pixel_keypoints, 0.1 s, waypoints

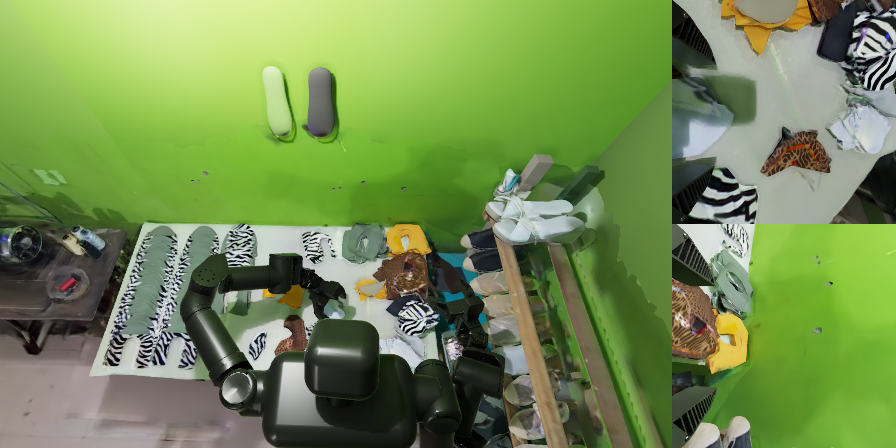R 347 187 1172, -24 -66 71, 97 -19 14, 94. L 12 329 1339, 53 67 52, -50 74 -45, 94. Camera 1328, 1 -52 -85

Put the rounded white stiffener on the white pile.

L486604505496650505510612505
